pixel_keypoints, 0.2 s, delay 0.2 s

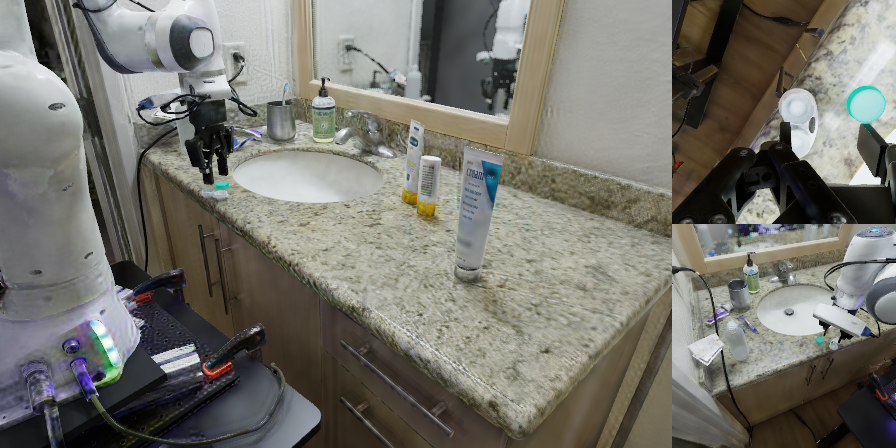R -257 -104 937, 1 90 44, 33 -42 85, 53. Camera 375, 0 -89 -45

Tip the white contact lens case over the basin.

R371361490370453494387437488
